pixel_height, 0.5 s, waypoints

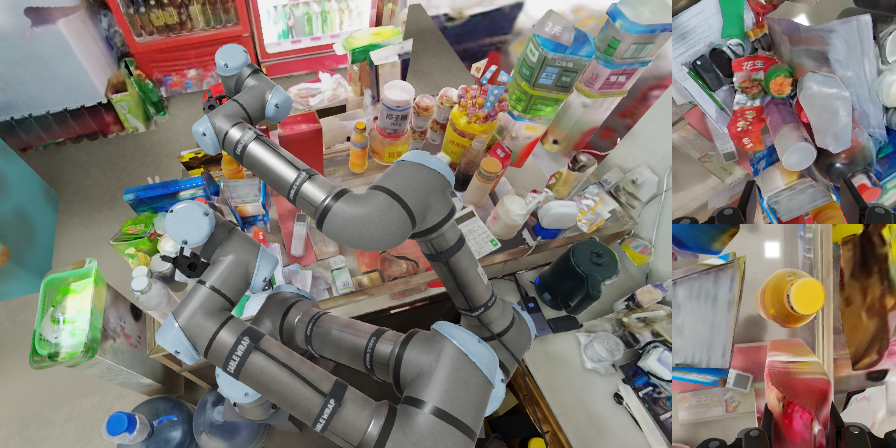R -238 842 806, -4 98 17, -26 -17 95, 37. L -271 802 464, -13 88 45, -95 -25 21, 61. Camera 1097, 1 85 52, 100 -1 0

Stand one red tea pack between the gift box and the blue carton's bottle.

R254147217495500499463 L220233295
